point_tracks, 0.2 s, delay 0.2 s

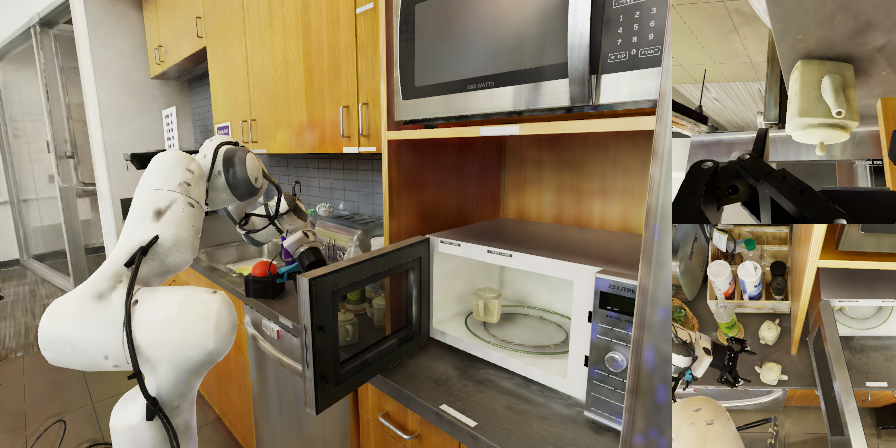R -14 207 1121, 40 74 -54, 87 -12 48, 86. Camera 504, -4 -98 -19
0: (314.1, 266.4, 1.186)
1: (312.9, 306.8, 1.096)
2: (348.0, 298.6, 1.147)

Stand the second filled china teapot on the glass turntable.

0: (314.7, 267.9, 1.191)
1: (313.3, 308.2, 1.101)
2: (348.7, 299.8, 1.150)
